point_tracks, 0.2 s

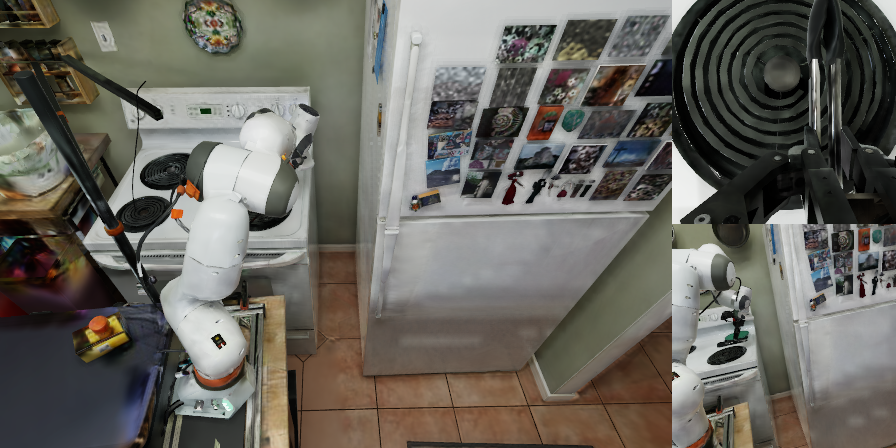R -221 -127 1319, -41 63 66, 1 -72 70, 20. Camera 925, 0 -70 -72
0: (285.2, 164.2, 1.240)
1: (274.0, 192.4, 1.305)
2: (275.4, 185.3, 1.333)

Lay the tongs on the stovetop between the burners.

0: (264.9, 155.3, 1.253)
1: (255.0, 183.5, 1.318)
2: (254.9, 180.0, 1.331)
